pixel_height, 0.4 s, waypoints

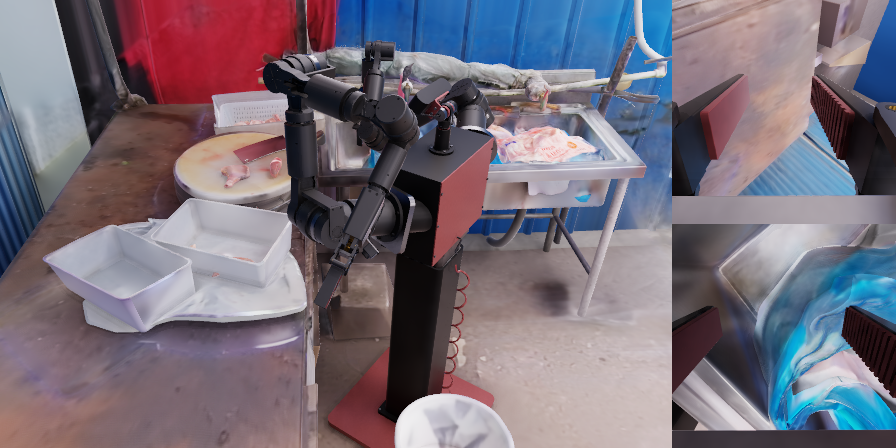R 118 1032 2078, 1 100 -2, 56 1 83, 86. L -24 732 821, -44 65 -63, -2 -70 -71, 48. Camera 1002, 0 56 83, 100 0 0

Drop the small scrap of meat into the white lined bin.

L206238346489557498502
